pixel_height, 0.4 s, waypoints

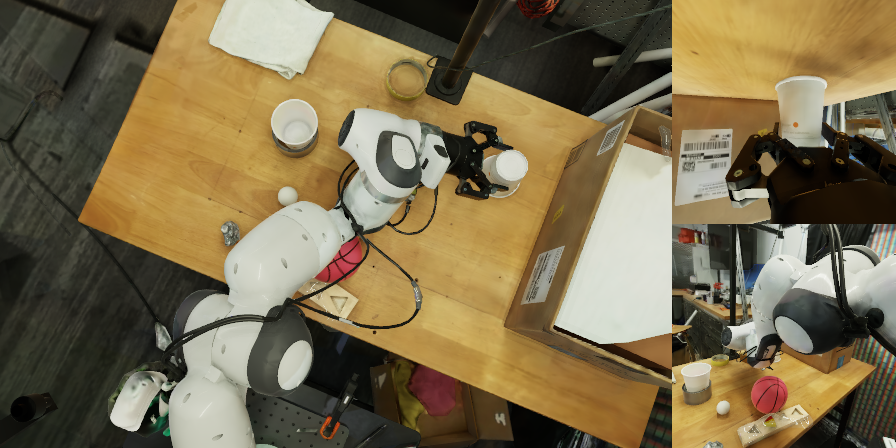R 328 1288 274, 91 40 -14, 15 0 99, 72. Camera 1361, 0 99 13, 100 0 0

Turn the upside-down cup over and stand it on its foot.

R507160107502498515501
